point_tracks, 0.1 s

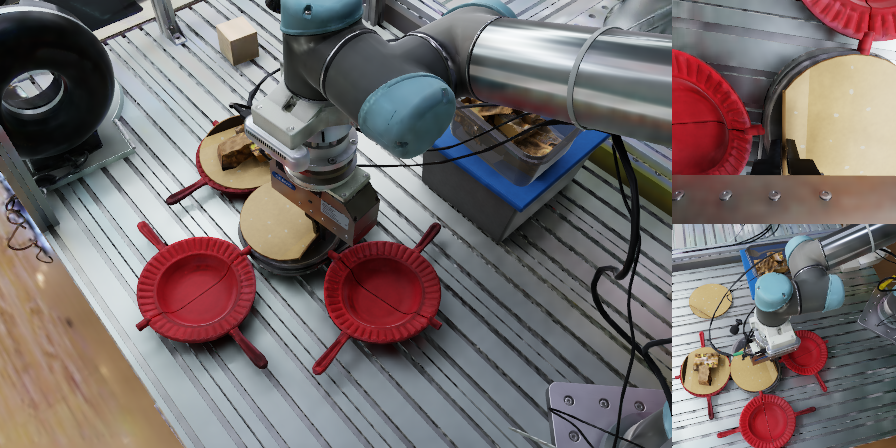R -20 10 814, -2 58 81, -75 -55 37, 3. Camera 729, 2 -59 -81
0: (322.4, 176.0, 0.716)
1: (328.1, 235.2, 0.810)
2: (316.4, 226.4, 0.818)

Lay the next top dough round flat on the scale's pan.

0: (324.8, 182.6, 0.721)
1: (337.5, 246.2, 0.809)
2: (311.6, 226.7, 0.828)
